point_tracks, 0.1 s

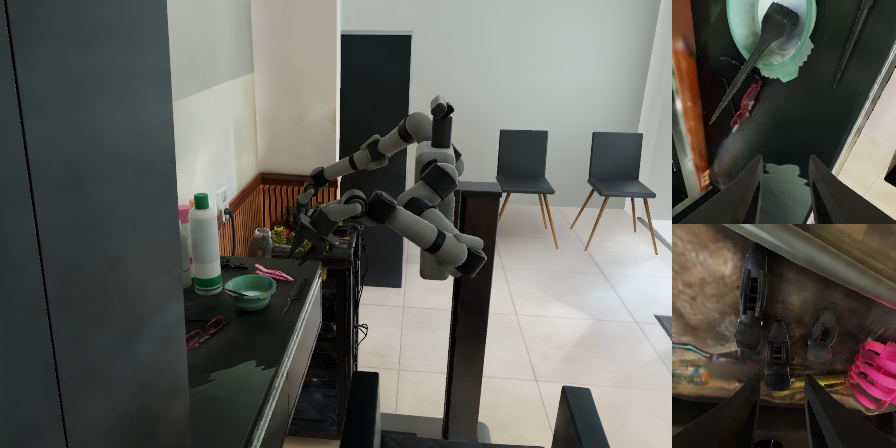R -140 25 2420, -7 89 44, -100 -5 -6, 28. L -95 80 1390, -61 76 23, 79 56 26, 29. Camera 891, 0 -94 -34
0: (303.0, 203.4, 2.367)
1: (307.6, 230.4, 2.421)
2: (295.9, 229.9, 2.418)
10: (326.8, 219.3, 1.363)
11: (304.2, 263.7, 1.397)
12: (287.3, 252.2, 1.384)

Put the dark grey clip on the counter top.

0: (303.5, 206.1, 2.370)
1: (308.4, 233.1, 2.423)
2: (296.5, 232.6, 2.421)
10: (326.9, 219.2, 1.363)
11: (304.3, 263.7, 1.397)
12: (287.1, 252.0, 1.383)
